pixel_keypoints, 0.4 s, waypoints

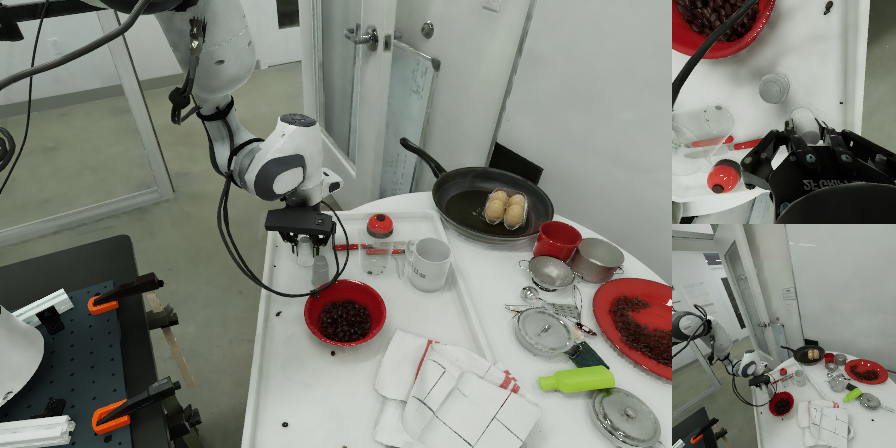R -71 65 964, 0 76 65, -99 -9 10, 37. Camera 710, 0 -76 -65

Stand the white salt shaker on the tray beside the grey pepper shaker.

R467483500488544499452539502
